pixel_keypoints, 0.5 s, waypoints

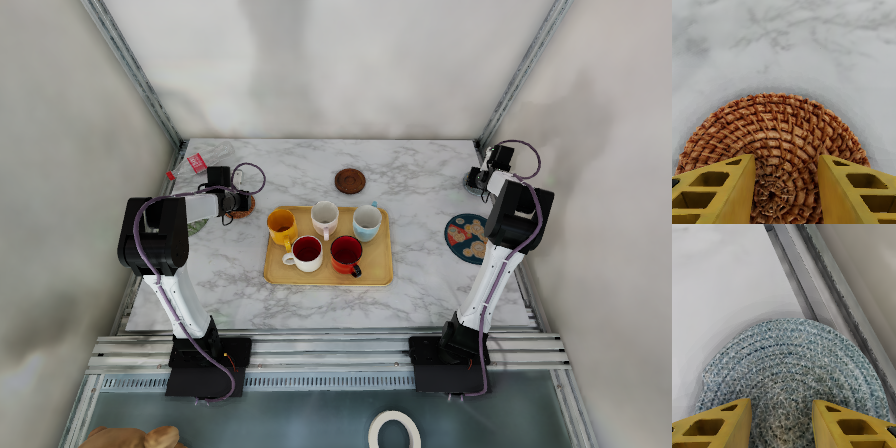R 499 -154 1058, 23 -15 96, 94 31 -18, 31. L -320 -81 1008, -1 -13 99, 100 0 1, 30. Camera 852, 1 -50 -86

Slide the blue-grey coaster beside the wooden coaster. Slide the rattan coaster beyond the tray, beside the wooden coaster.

R620445507604449508616452512 L418460550435465543424463546
